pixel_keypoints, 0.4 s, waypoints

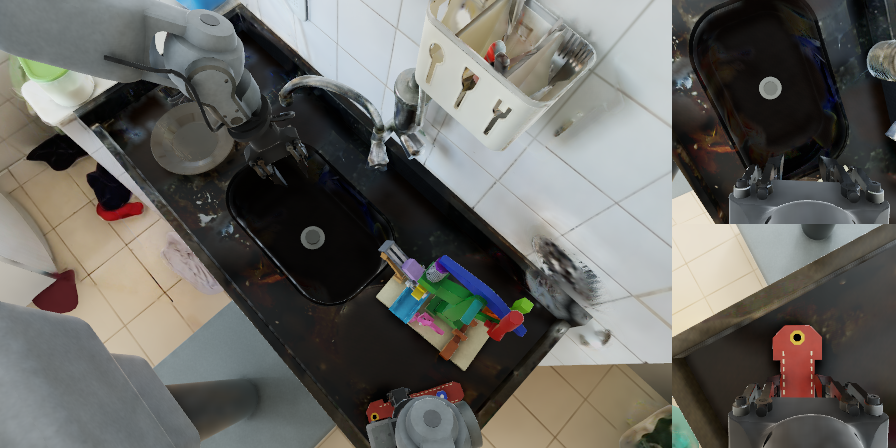R 123 377 815, -1 34 94, -28 -90 33, 38. L -75 -84 739, 28 41 87, 90 -42 -9, 41. Camera 1080, 0 -34 -94

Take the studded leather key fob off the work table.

R571787508561785515559770499 L431375500475420500444444500
